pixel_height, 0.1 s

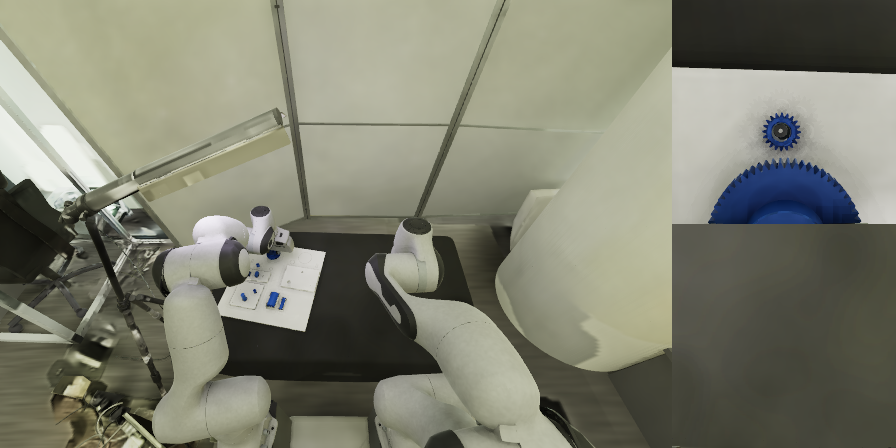R 196 809 458, 0 100 1, 100 0 5, 78. L -289 1050 752, -2 100 7, 99 2 -15, 33. Camera 1116, 0 75 66, 100 0 0

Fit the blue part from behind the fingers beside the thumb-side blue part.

R398282307500500500501 L270253063501501498481
